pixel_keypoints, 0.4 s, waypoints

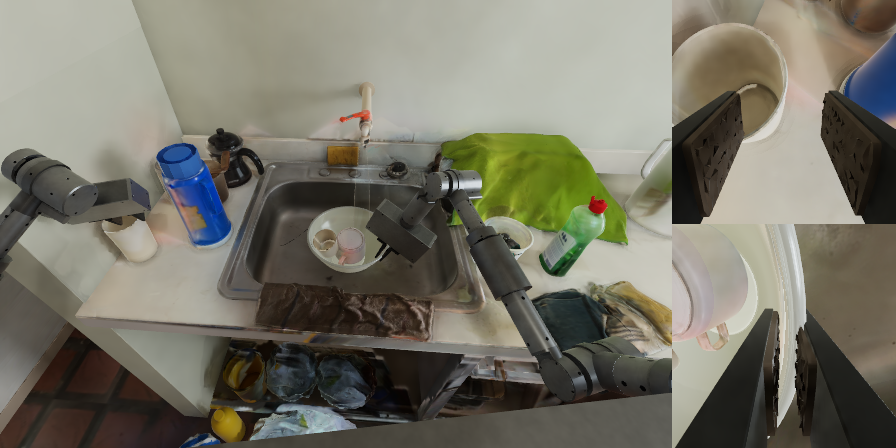R 123 82 863, -25 53 81, 79 60 -15, 6. L -471 -17 730, -14 21 97, 96 -20 18, 39. Base. Head -6 45. Camera 657, -1 -70 -71

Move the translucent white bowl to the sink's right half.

R581512502560541506565548506 L265468500311485501279494499 B500500500 E500500
